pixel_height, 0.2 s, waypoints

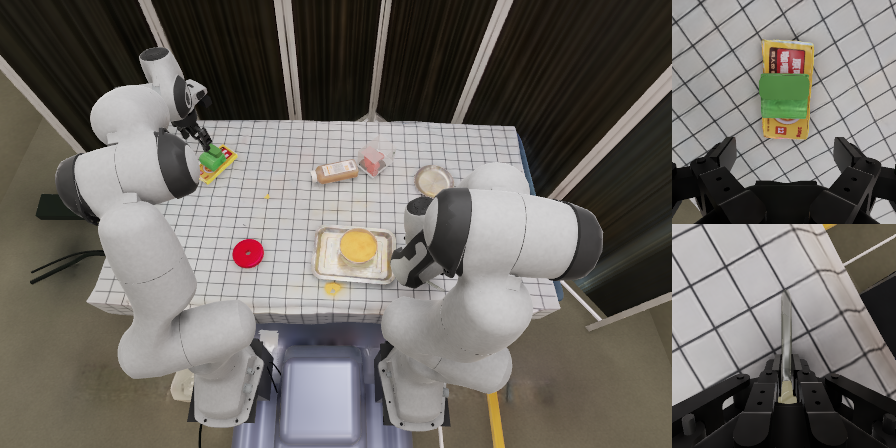R 275 1084 407, 20 96 -18, -53 -5 -85, 9. L -434 957 808, 1 100 0, 82 -1 -57, 85. Camera 1107, 1 88 47, 100 -1 0

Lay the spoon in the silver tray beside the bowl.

R424276036499501501492 L197143150500500500499
